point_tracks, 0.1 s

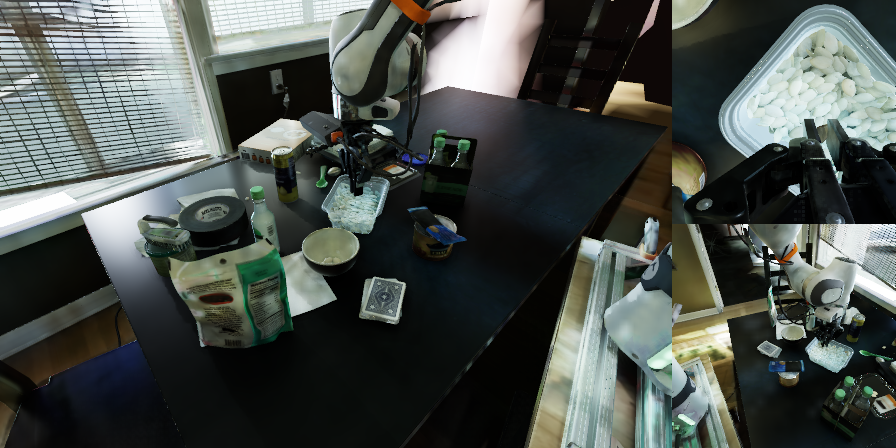R 48 -82 761, 5 83 55, -44 -47 76, 13. Camera 480, -4 -81 -59
0: (355.3, 138.6, 0.695)
1: (360.0, 191.8, 0.748)
2: (353.0, 186.2, 0.774)

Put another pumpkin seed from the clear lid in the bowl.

0: (352.3, 139.1, 0.656)
1: (355.1, 192.9, 0.719)
2: (350.4, 189.0, 0.734)
